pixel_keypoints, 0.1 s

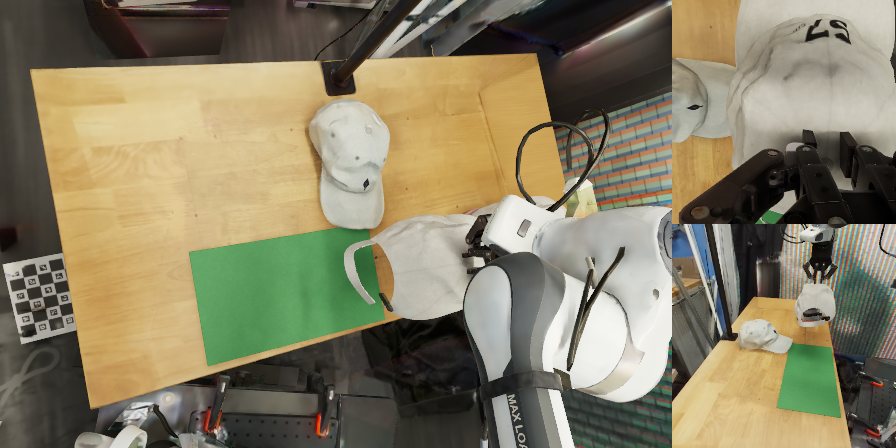R 203 60 699, -25 11 96, 19 98 -6, 17. Camera 886, 38 -12 -92

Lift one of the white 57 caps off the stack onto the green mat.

R654560503609553502611573504
